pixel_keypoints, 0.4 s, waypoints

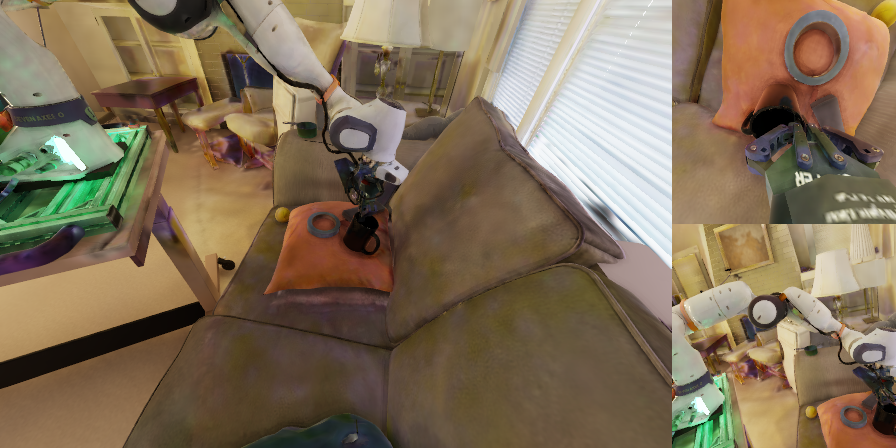R 81 -22 784, -14 74 65, -19 -67 72, 7. Camera 685, 1 -74 -68

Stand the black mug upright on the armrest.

R530392442524449453522445445
